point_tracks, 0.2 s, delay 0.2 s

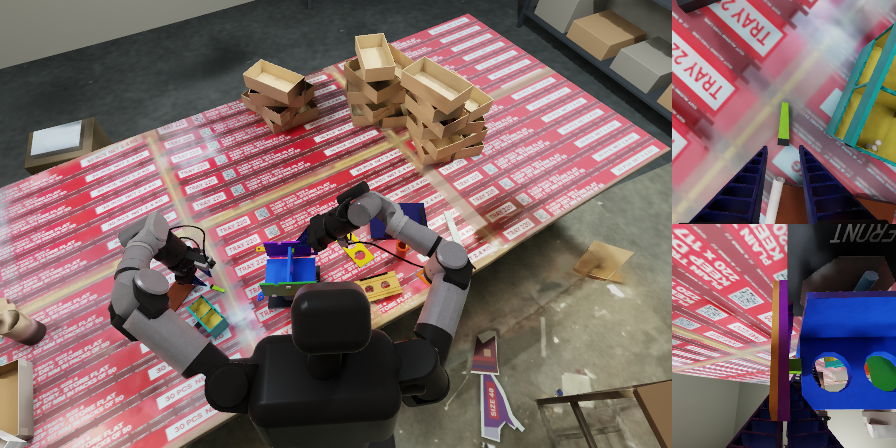R -124 65 1238, -69 41 59, 3 84 -55, 6. L -424 185 1284, 42 59 68, -30 80 -51, 32. Camera 1220, -3 -55 -83
0: (322.4, 229.4, 1.166)
1: (297.1, 241.0, 1.245)
2: (296.8, 248.1, 1.230)
10: (182.0, 260.9, 1.202)
11: (203.6, 287.2, 1.270)
12: (211.0, 273.2, 1.297)

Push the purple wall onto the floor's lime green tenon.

0: (322.2, 231.7, 1.163)
1: (296.9, 244.1, 1.239)
2: (296.7, 249.6, 1.228)
10: (182.0, 260.9, 1.202)
11: (203.6, 287.2, 1.270)
12: (210.9, 273.3, 1.297)
